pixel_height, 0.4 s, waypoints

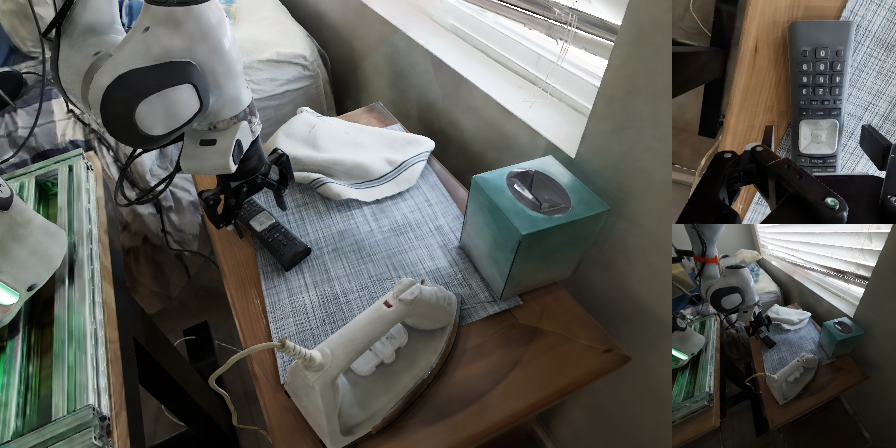R -188 494 474, -1 100 1, 77 1 63, 78. Camera 524, -10 74 67, 99 13 0

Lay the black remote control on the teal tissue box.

R262223025500500499457
